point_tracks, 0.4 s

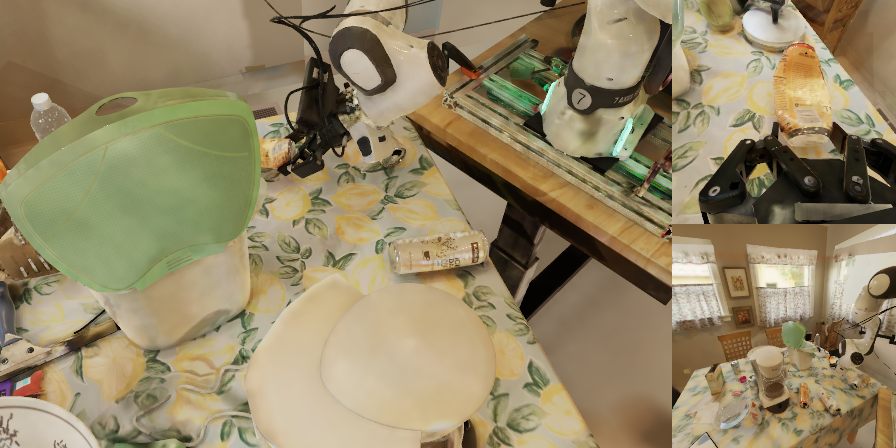R -92 -126 1092, -71 33 63, 9 -84 54, 66. Camera 823, 0 -63 -78
0: (331.9, 127.5, 1.017)
1: (283.0, 174.0, 1.069)
2: (289.3, 137.9, 1.115)

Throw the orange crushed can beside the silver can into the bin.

0: (336.4, 123.0, 1.014)
1: (287.9, 170.1, 1.068)
2: (294.0, 134.5, 1.113)
